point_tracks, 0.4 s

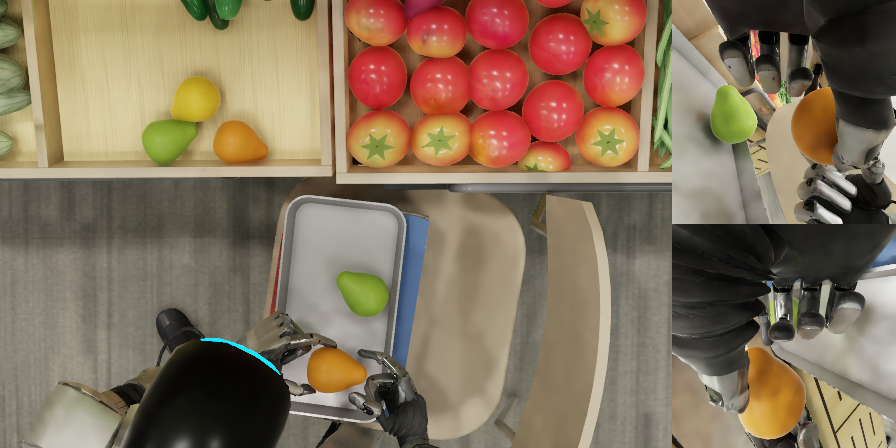R 28 200 1153, -87 -45 -22, -21 73 -66, 54, tips -12 -75 143, -12 -145 139, 5 -90 98, 16 -92 90, 31 -98 80. L -24 185 1166, 91 35 20, 40 -89 -24, 57, tips -21 72 139, -20 144 134, -3 95 93, 11 99 86, 25 101 78. Camera 1457, -10 6 -99
0: (436.0, 416.7, 1.180)
1: (363.3, 355.5, 1.178)
2: (352.1, 404.0, 1.129)
3: (-0.012, -0.075, 0.143)
4: (-0.012, -0.145, 0.139)
5: (0.005, -0.090, 0.098)
6: (0.016, -0.092, 0.090)
7: (0.031, -0.098, 0.080)
10: (231.4, 336.1, 1.142)
11: (329.4, 341.3, 1.157)
12: (306.3, 391.1, 1.175)
13: (-0.021, 0.072, 0.139)
14: (-0.020, 0.144, 0.134)
15: (-0.003, 0.095, 0.093)
16: (0.011, 0.099, 0.086)
17: (0.025, 0.101, 0.078)

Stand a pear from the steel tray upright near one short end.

0: (427.4, 413.1, 1.179)
1: (353.0, 356.0, 1.174)
2: (343.4, 397.3, 1.132)
3: (-0.011, -0.079, 0.142)
4: (-0.011, -0.140, 0.139)
10: (231.4, 336.1, 1.142)
11: (328.4, 343.3, 1.157)
12: (307.2, 389.2, 1.174)
14: (-0.020, 0.145, 0.134)
